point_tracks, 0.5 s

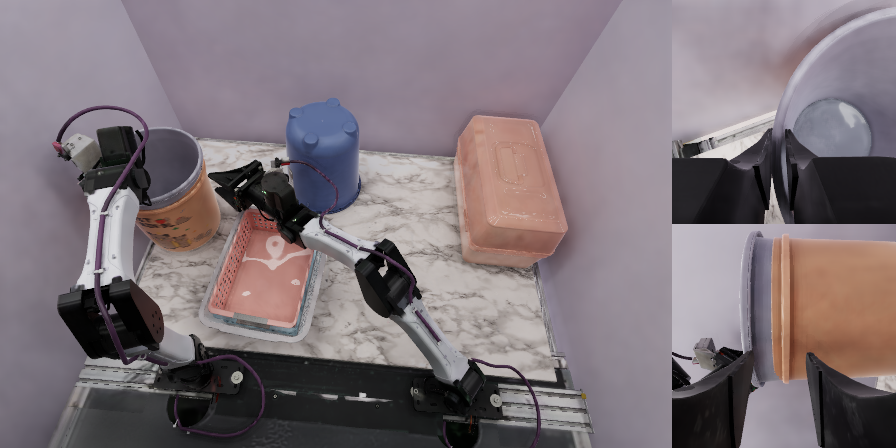R -289 -103 891, -79 -53 32, -2 54 84, 48. L -509 -58 823, -77 1 64, 41 -75 51, 12. Camera 939, 2 -54 -84
0: (253.7, 207.1, 0.853)
1: (215.3, 173.1, 0.863)
2: (222.3, 190.6, 0.920)
10: (134.6, 195.4, 0.747)
11: (117.9, 193.6, 0.831)
12: (107.6, 203.8, 0.815)

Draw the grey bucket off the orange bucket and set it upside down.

0: (259.4, 204.5, 0.873)
1: (223.3, 171.0, 0.888)
2: (230.0, 188.9, 0.945)
10: (134.8, 194.6, 0.750)
11: (115.9, 194.6, 0.831)
12: (109.6, 200.9, 0.821)
